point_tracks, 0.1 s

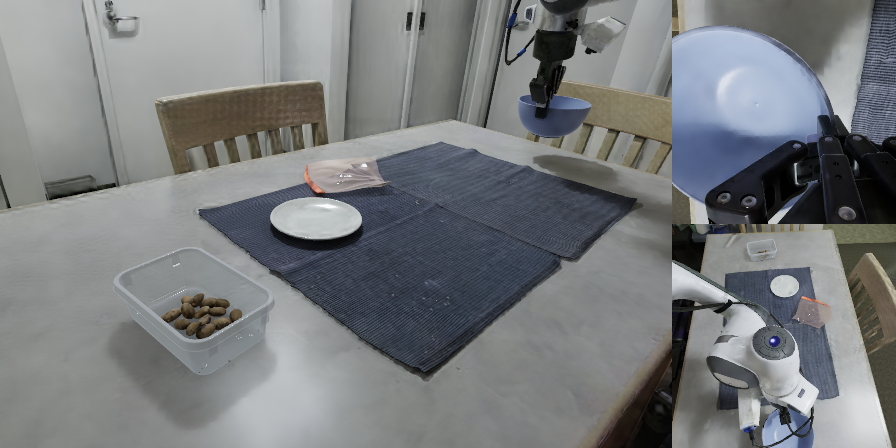R 438 -238 935, 10 80 58, -66 50 -57, 3. Camera 314, 5 -89 -46
0: (552.5, 53.7, 0.865)
1: (544.3, 110.0, 0.941)
2: (540.0, 113.9, 0.928)

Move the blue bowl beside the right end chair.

0: (546.2, 72.7, 0.885)
1: (536.5, 127.1, 0.960)
2: (533.3, 130.3, 0.948)
